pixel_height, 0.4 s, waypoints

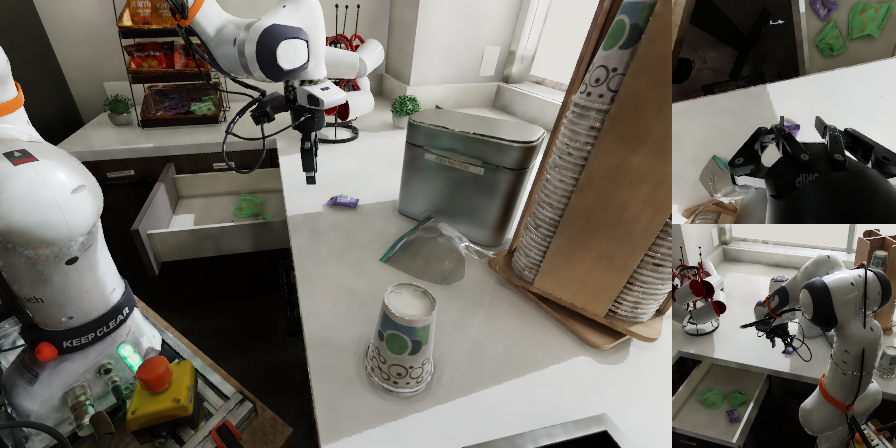R -56 335 711, 3 100 2, 1 -2 100, 58. Camera 407, 0 55 83, 100 0 0

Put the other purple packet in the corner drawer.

R343176076497516502501
